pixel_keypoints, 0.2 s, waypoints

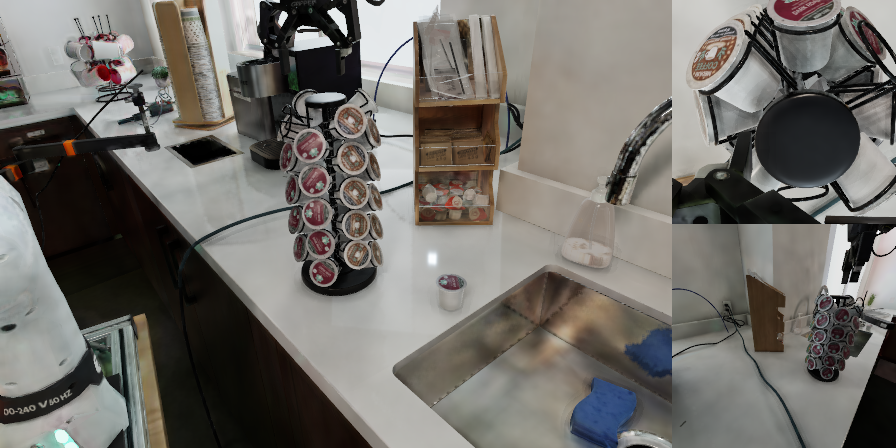R -35 -225 678, 6 87 48, -93 -12 34, 87. Camera 508, -8 -87 -49

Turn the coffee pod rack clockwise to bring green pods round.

R475142499516270500451272498
